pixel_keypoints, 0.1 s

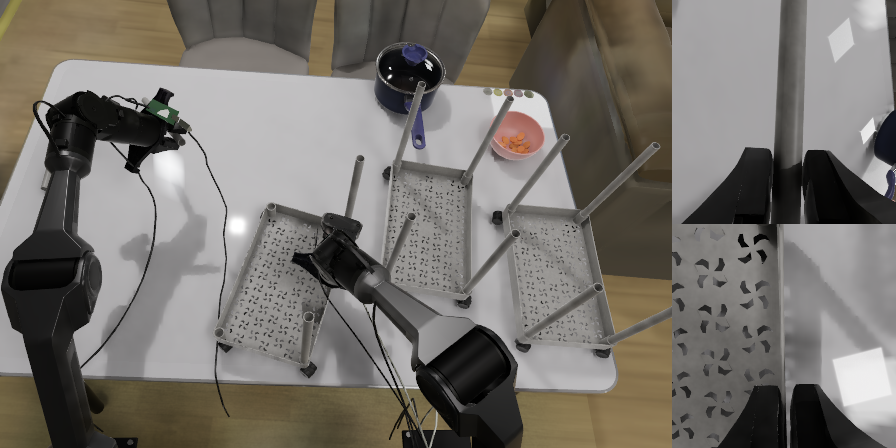R -1 98 926, -1 26 96, 96 28 -6, 2. L -301 -164 919, 34 -4 94, 49 -85 -21, 13. Camera 919, 8 -48 -88

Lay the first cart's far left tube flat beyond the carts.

R500561505497579503505583503 L284356518330363521324376518
